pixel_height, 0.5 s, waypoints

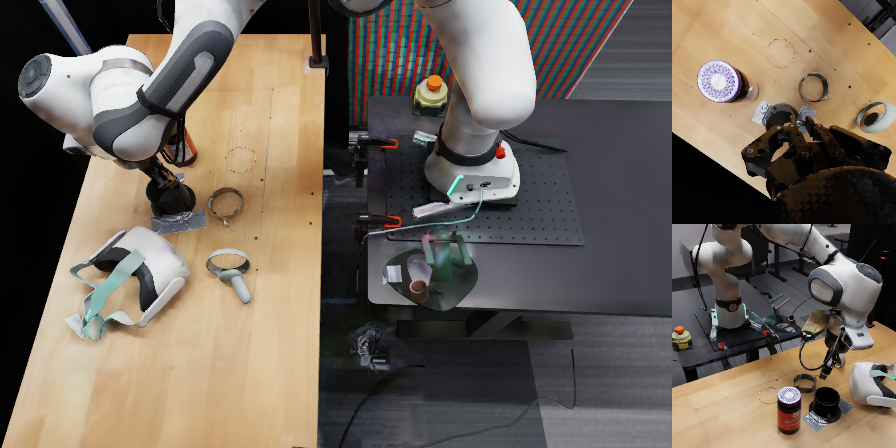R -363 777 504, 19 97 13, 62 -2 -79, 24. Camera 904, -1 89 45, 100 1 0

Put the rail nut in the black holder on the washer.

R161180101502503499476
